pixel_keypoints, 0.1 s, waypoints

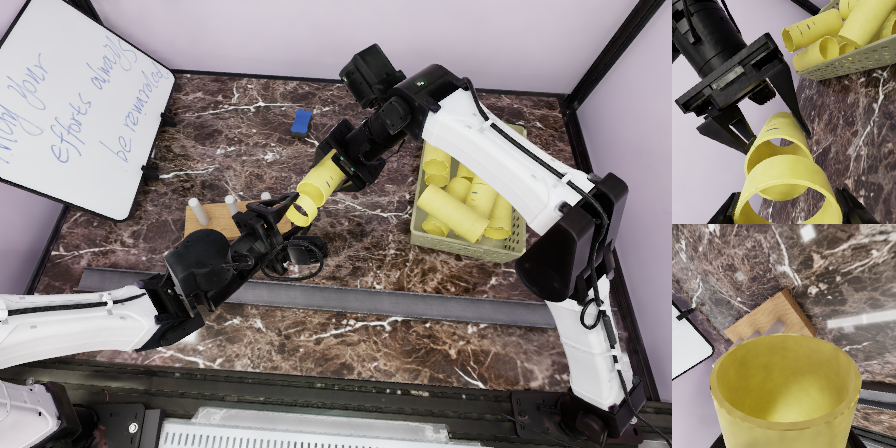R -16 -84 676, -59 37 72, 69 69 21, 52. L -61 -19 621, 63 -59 50, 29 78 56, 51. Camera 724, 2 -46 -89

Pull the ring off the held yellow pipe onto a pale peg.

R543369548495411555507429542 L392574490452511478446489515
